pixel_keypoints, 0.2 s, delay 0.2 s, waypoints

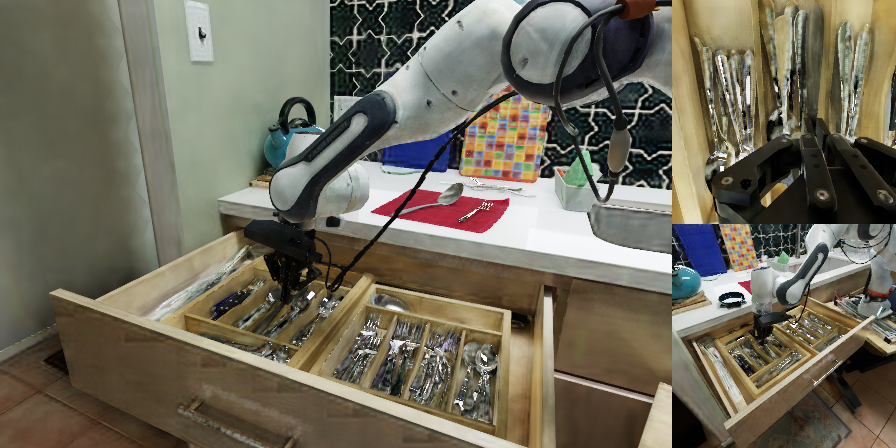R -103 154 863, -18 93 33, -88 -31 37, 9. Camera 298, 0 -94 -34

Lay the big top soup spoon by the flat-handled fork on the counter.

R461505480456586482449582478
